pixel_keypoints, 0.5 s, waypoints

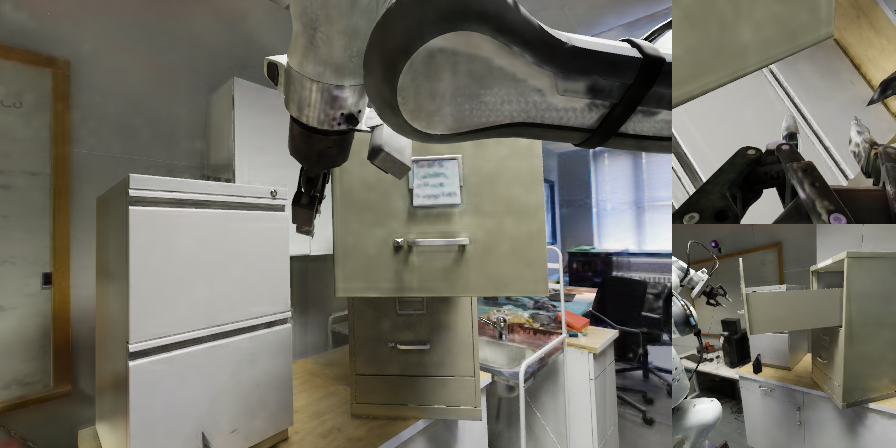R -40 -2 488, -16 66 73, -17 71 -68, 45. Camera 552, -3 -100 3

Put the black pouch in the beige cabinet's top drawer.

R449388535444470515431507516
